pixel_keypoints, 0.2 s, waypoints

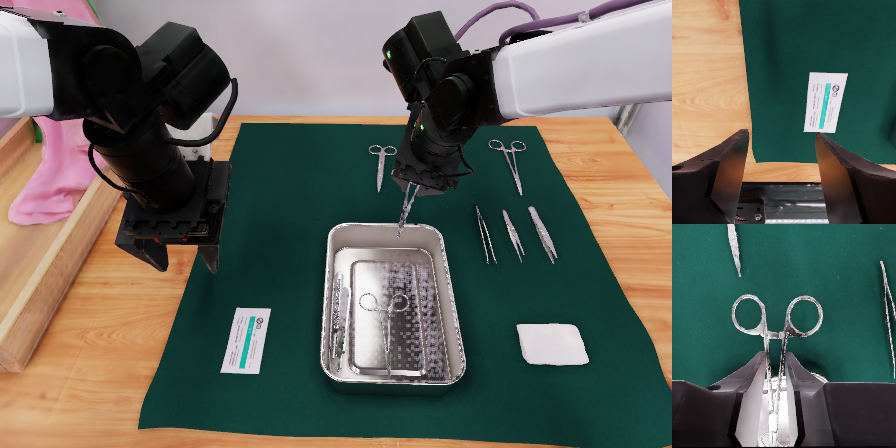R 110 -57 617, 5 8 100, 95 31 -7, 17. L -166 39 500, 2 47 88, 100 1 -3, 55. Camera 494, -1 -71 -70

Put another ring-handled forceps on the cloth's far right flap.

R607380554578411542592415546 L313472500389552500320550500
